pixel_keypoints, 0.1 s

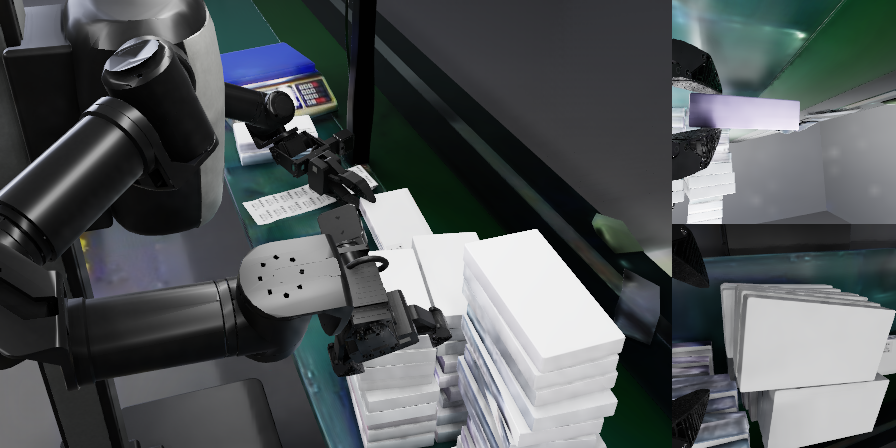R 82 175 980, 25 41 88, 93 -35 -10, 92. L 71 -38 1560, 70 52 -49, 4 -72 -70, 31. Camera 926, 0 -82 -57

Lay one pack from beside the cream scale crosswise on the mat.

R545660500525719500601679500 L494431499535464502533484496
